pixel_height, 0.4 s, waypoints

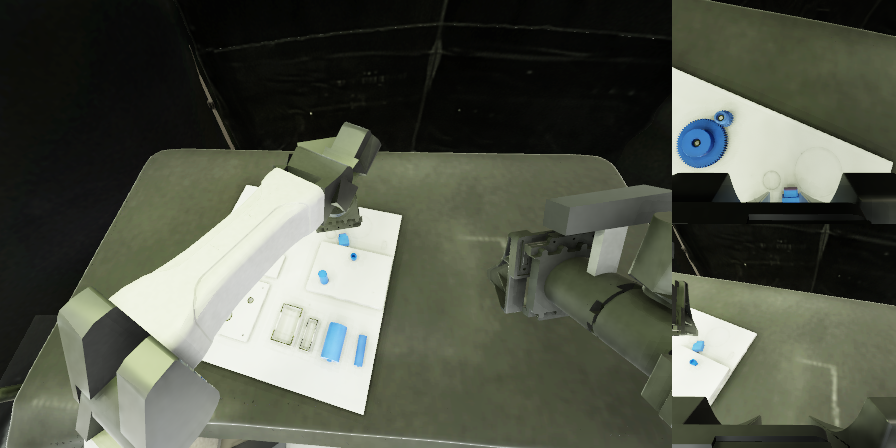R 222 382 141, -11 62 78, 99 0 14, 48. L -23 489 289, -5 86 51, 99 -2 13, 30. Camera 543, -5 86 52, 100 5 0

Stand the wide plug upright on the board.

R511274161500500500502 L342234041494496502501
